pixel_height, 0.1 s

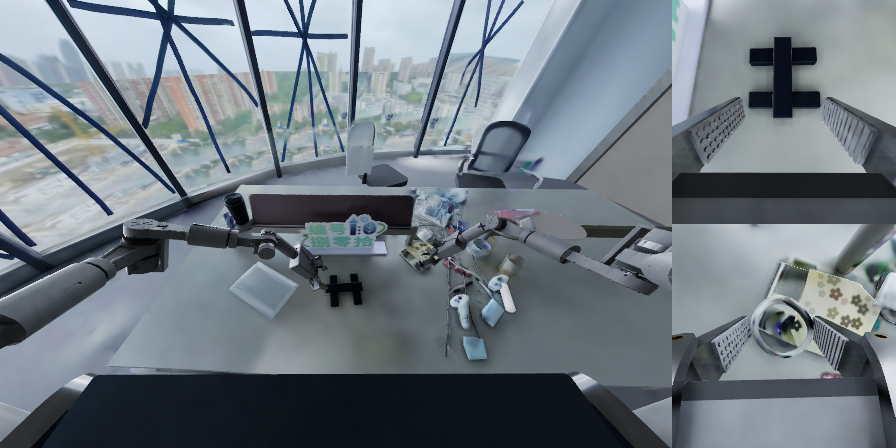R 442 736 550, -30 92 23, 60 0 80, 65. L -43 703 418, 52 86 4, 6 1 -100, 78. Base. Camera 811, 0 68 73, 100 0 0

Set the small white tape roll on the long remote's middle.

R428258075500500500494 L324279110500500500502
